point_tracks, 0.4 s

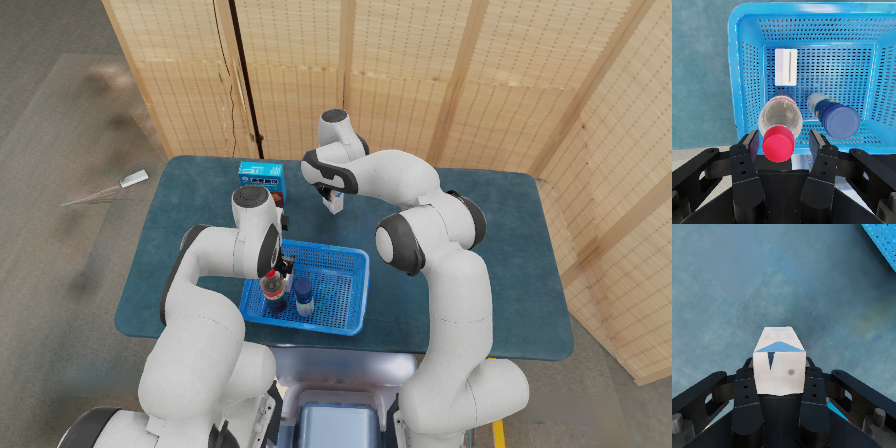R -8 -102 1356, -1 56 83, -80 49 -34, 37. L -169 126 1074, -1 55 83, 99 13 -7, 53. Camera 1203, 2 -55 -84
0: (333.8, 168.4, 1.256)
1: (340.5, 188.9, 1.366)
2: (326.5, 197.0, 1.346)
10: (264.8, 249.4, 0.974)
11: (284.6, 274.5, 1.072)
12: (257.1, 270.7, 1.077)

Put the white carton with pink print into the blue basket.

0: (334.3, 168.2, 1.258)
1: (336.2, 191.2, 1.361)
2: (331.3, 194.0, 1.354)
10: (264.9, 249.5, 0.974)
11: (284.7, 274.5, 1.072)
12: (257.2, 270.7, 1.077)
